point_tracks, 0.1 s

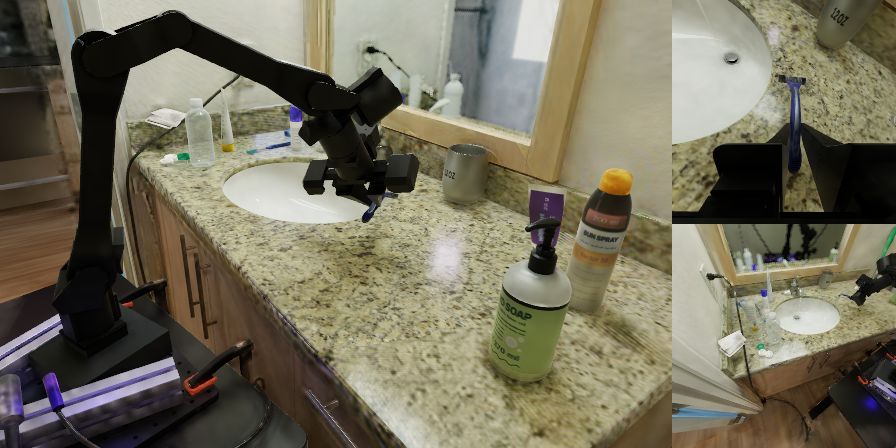R 63 -39 793, 37 55 75, 89 1 -45, 10. Camera 376, 1 -90 -44
0: (348.1, 155.4, 0.703)
1: (364.7, 201.3, 0.800)
2: (381.0, 201.1, 0.786)

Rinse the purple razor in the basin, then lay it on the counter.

0: (327.9, 177.4, 0.634)
1: (357.2, 228.1, 0.721)
2: (368.1, 229.1, 0.709)
